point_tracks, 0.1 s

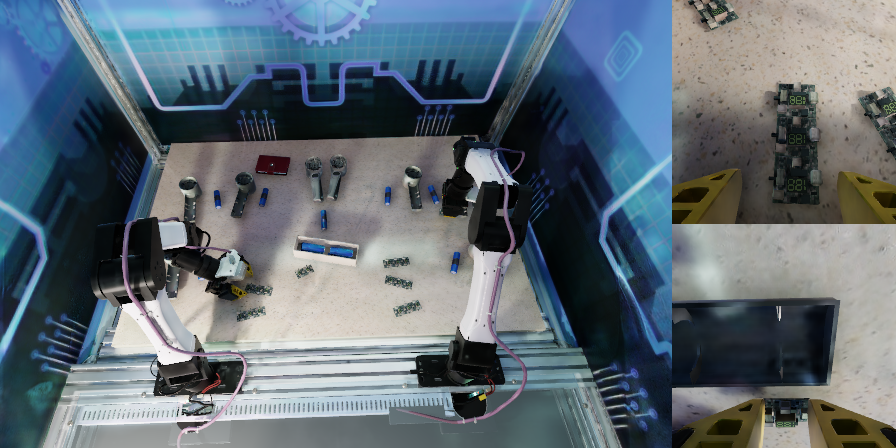R 337 -44 1067, -4 53 84, -15 83 -53, 24. L -242 161 945, 74 45 49, -14 82 -55, 52. Camera 901, 0 -54 -84
0: (460.2, 184.6, 0.965)
1: (446.9, 203.7, 1.079)
2: (447.1, 215.4, 1.055)
10: (204.5, 266.4, 0.886)
11: (242.0, 296.6, 0.925)
12: (249.6, 272.0, 0.965)

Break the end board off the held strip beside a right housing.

0: (459.6, 187.1, 0.973)
1: (446.4, 207.1, 1.084)
2: (446.6, 216.0, 1.066)
10: (206.7, 268.4, 0.891)
11: (243.6, 298.7, 0.930)
12: (251.5, 274.1, 0.969)
